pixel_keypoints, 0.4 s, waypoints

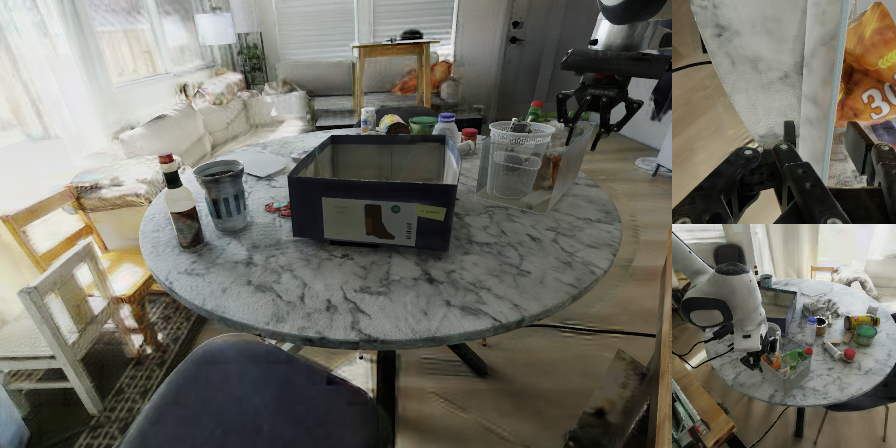R 499 -165 709, 3 84 54, -73 -36 59, 42. Camera 339, -6 -87 -49

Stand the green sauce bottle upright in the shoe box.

R775225484763330491731323476
